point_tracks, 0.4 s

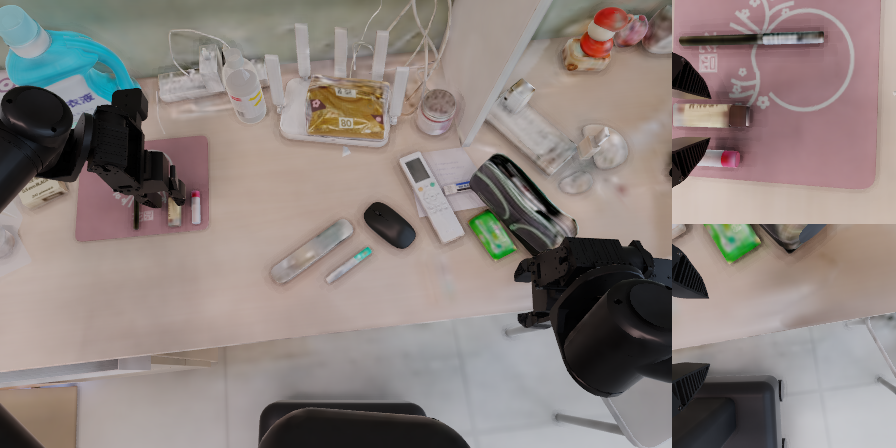R 308 121 734, 0 32 95, -6 95 -32, 53. L -322 -47 860, 1 32 95, 99 -11 3, 32. Camera 849, -1 -32 -95
0: (558.1, 284.0, 0.620)
1: (522.3, 275.8, 0.746)
2: (525.7, 320.7, 0.723)
10: (141.8, 173.2, 0.746)
11: (182.0, 198.2, 0.861)
12: (154.6, 201.3, 0.860)

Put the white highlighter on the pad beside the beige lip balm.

0: (558.2, 284.0, 0.621)
1: (522.4, 275.8, 0.746)
2: (525.8, 320.9, 0.723)
10: (149.2, 173.0, 0.745)
11: (187.8, 198.9, 0.859)
12: (160.4, 200.9, 0.858)
